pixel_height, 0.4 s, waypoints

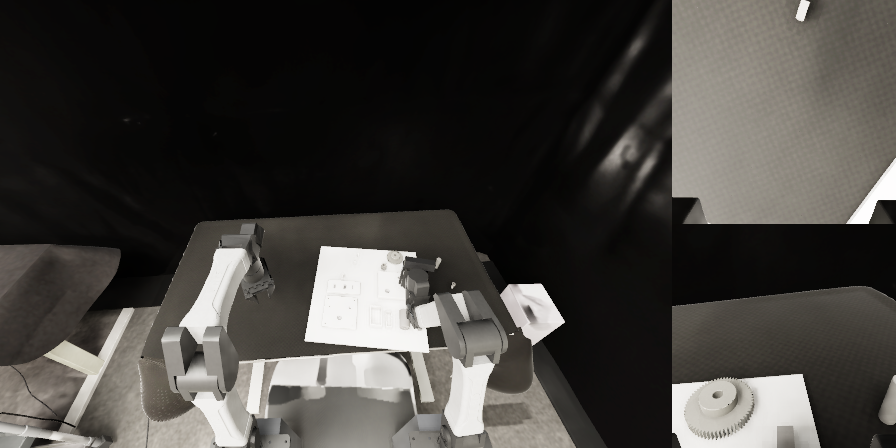R 260 838 559, 20 26 95, 98 1 -21, 35. L -228 721 395, -9 98 18, 90 0 44, 32. Camera 865, -1 72 70, 100 2 0

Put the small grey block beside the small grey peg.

R411271027499497499499 L263298145500500500499
